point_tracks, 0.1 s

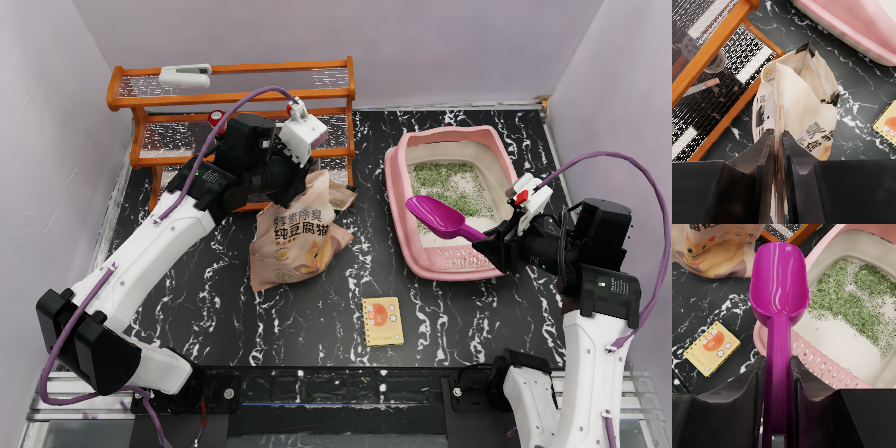R 252 25 775, -64 -35 69, 71 -61 35, 20. L -65 -74 833, 55 -19 81, 70 64 -32, 8. Camera 934, -1 -51 -86
0: (551.0, 268.3, 0.693)
1: (476.3, 246.2, 0.768)
2: (490.5, 231.6, 0.782)
10: (255.4, 192.5, 0.735)
11: (305.7, 188.3, 0.829)
12: (295.6, 179.0, 0.838)

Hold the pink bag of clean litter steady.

0: (551.1, 268.2, 0.693)
1: (480.0, 242.5, 0.772)
2: (487.0, 235.2, 0.779)
10: (222.3, 199.3, 0.702)
11: (282.6, 183.3, 0.783)
12: (275.1, 176.3, 0.789)
